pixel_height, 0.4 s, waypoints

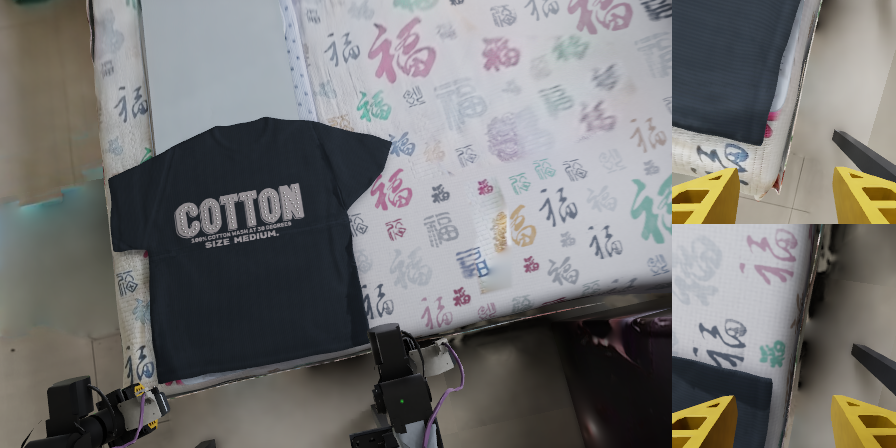R 152 1002 -54, 27 94 23, 37 12 -92, 44. L -378 1006 -153, 33 93 18, 43 2 -90, 43. Camera 1200, 1 98 22, 100 -1 0

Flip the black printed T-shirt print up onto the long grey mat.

R407355198500500501501 L144406191495496503501
